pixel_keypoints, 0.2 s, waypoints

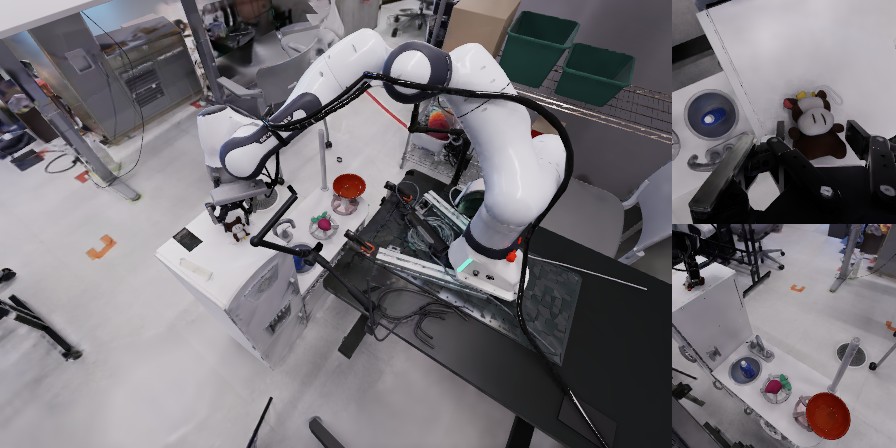R -298 6 932, -3 79 61, -84 31 -44, 62. Camera 1172, 0 -58 -81

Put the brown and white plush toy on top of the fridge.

R394452500415496502386510498
